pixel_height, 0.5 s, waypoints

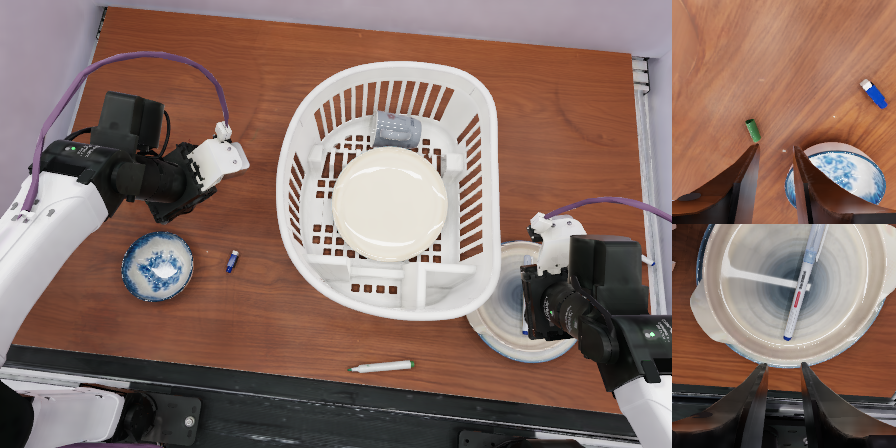R 304 663 44, 7 94 32, 99 -11 11, 28. L -241 670 226, 27 93 25, 44 11 -89, 28. Camera 778, 0 96 26, 100 0 0

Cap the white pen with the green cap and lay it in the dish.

R487353155494423491501 L164193061489467508500
